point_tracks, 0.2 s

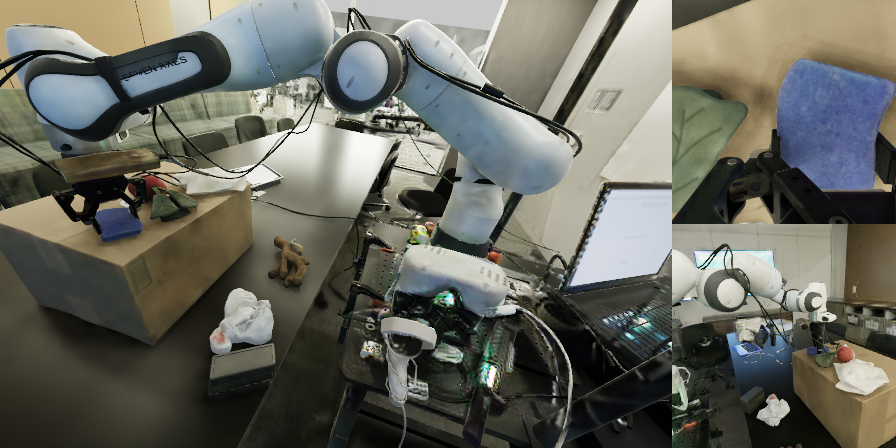R -487 1 533, -14 84 52, -55 37 -75, 64. Camera 627, 15 -84 -52
0: (97.6, 173.5, 0.470)
1: (140.0, 217.9, 0.565)
2: (93.2, 232.0, 0.502)

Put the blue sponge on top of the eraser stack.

0: (95.5, 167.2, 0.464)
1: (128.7, 216.0, 0.544)
2: (103.4, 223.4, 0.510)
